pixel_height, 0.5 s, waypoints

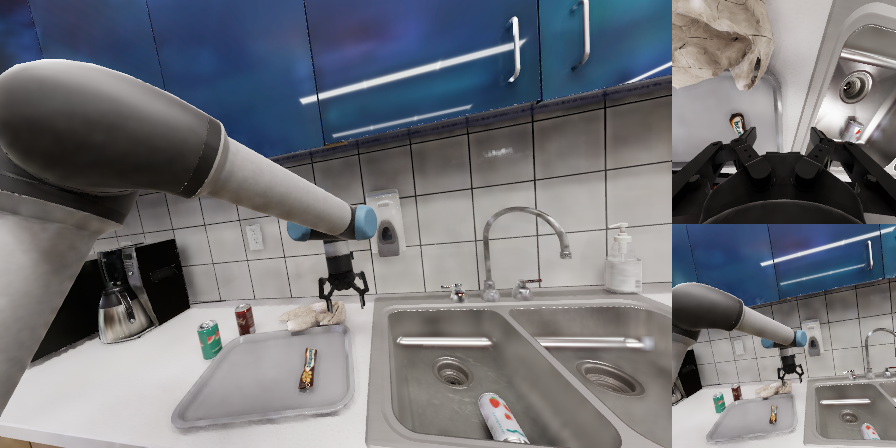R -13 311 591, 2 98 -19, 100 -3 -4, 83. Camera 429, -2 11 99, 99 14 0

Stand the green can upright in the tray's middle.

R264305133514496499501
